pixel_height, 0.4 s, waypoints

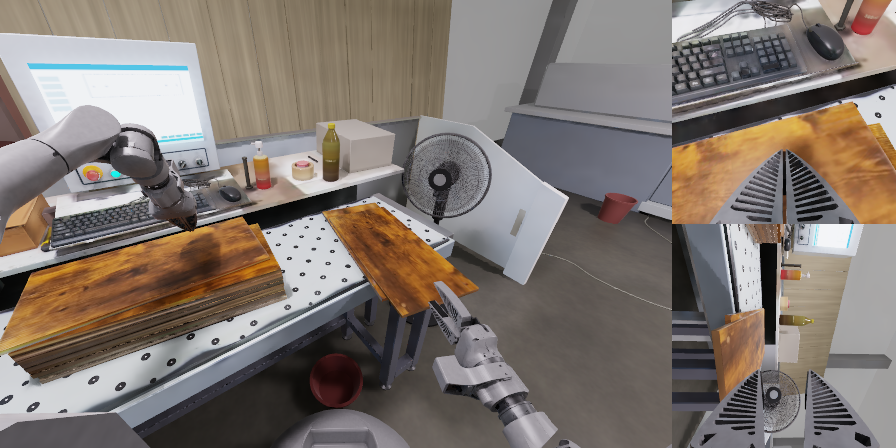R 247 493 466, -21 -4 98, -1 -100 -4, 59. L -436 436 687, -15 85 51, 96 0 29, 0. Base. Camera 615, 0 53 85, 100 0 0

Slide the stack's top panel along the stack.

R438296122500500501501 L190227179500499500501 B502520500
